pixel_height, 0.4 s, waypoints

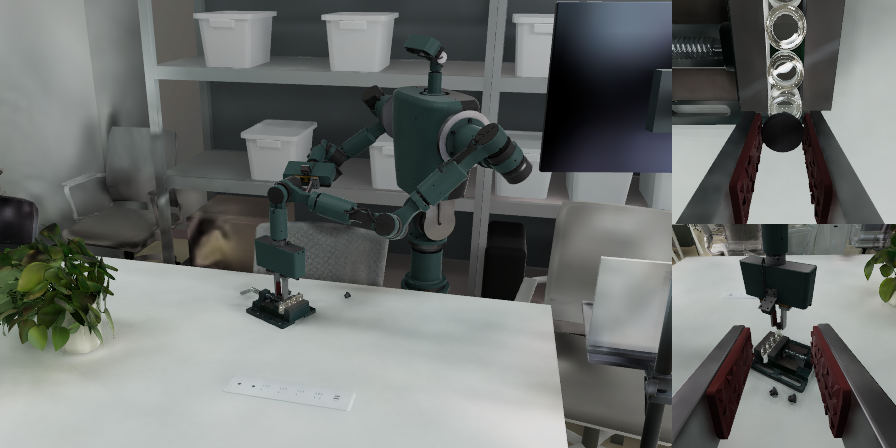R -104 588 1880, -20 29 -94, -98 0 21, 26. L -147 783 1602, 1 100 1, 76 0 -65, 18. Camera 870, 0 34 94, 100 0 0

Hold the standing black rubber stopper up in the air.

R301193282501500499501 L282298072500500500493
